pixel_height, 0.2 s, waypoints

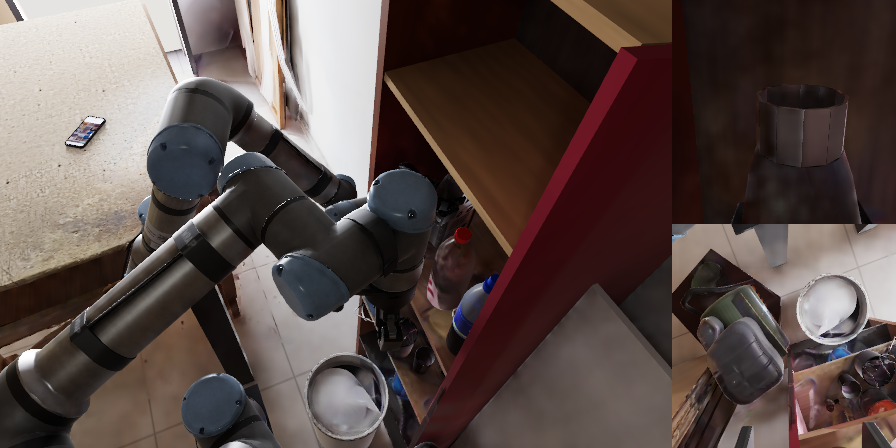R 71 696 327, 0 100 0, -5 0 100, 63. L 265 808 702, 86 23 45, 47 -3 -88, 56. Camera 1194, 0 80 60, 100 0 0

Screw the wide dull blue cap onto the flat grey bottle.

R382323498500500500501 L460191367501501500461
